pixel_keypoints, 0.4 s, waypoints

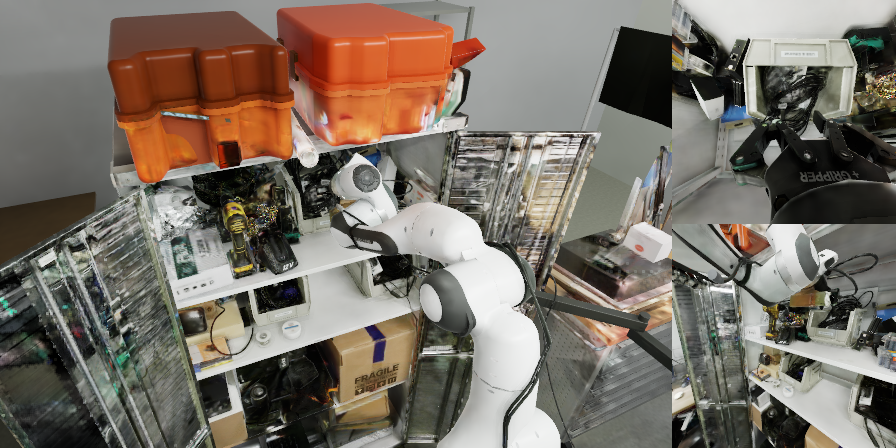R -15 -107 1374, -26 1 96, -95 17 -26, 52. Camera 868, 0 -83 -56

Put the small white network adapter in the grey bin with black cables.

R509452483508457484488462485
